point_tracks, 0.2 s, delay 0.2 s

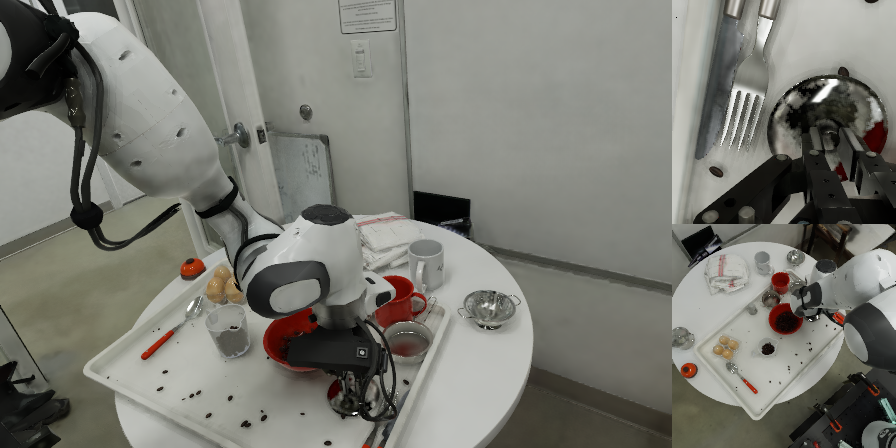R 29 282 737, 13 87 47, -96 0 27, 15. Camera 620, -13 -88 -46
0: (343.9, 333.7, 0.681)
1: (362.3, 386.5, 0.732)
2: (342.8, 384.4, 0.742)

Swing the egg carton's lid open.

0: (336.5, 311.2, 0.664)
1: (371.6, 368.3, 0.707)
2: (322.9, 364.3, 0.731)
